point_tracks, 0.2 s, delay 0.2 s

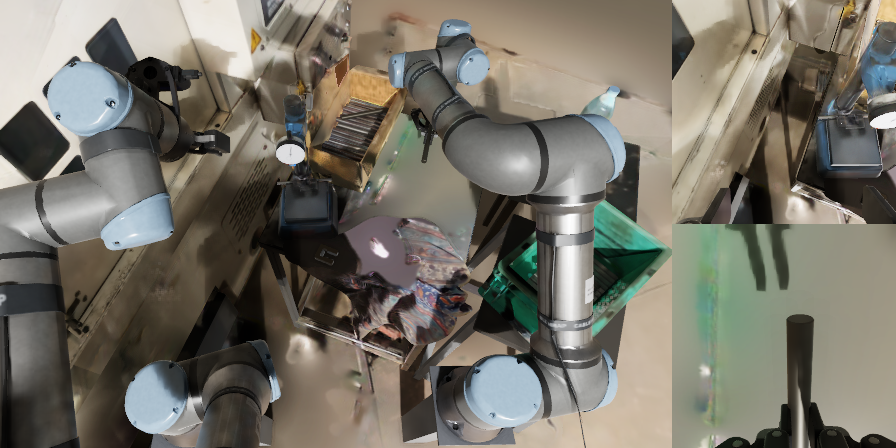R 273 -249 1206, -6 73 68, 97 21 -14, 15. L -251 -129 727, 1 0 100, 100 -3 -1, 88. Camera 996, -2 -50 -86
0: (437.5, 101.7, 1.125)
1: (422.4, 138.7, 1.208)
2: (434.1, 140.8, 1.203)
10: (166.6, 137.1, 0.607)
11: (225.5, 150.7, 0.726)
12: (165.4, 152.4, 0.728)

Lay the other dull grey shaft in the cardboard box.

0: (430.2, 62.4, 1.032)
1: (412.2, 102.8, 1.121)
2: (418.2, 106.1, 1.115)
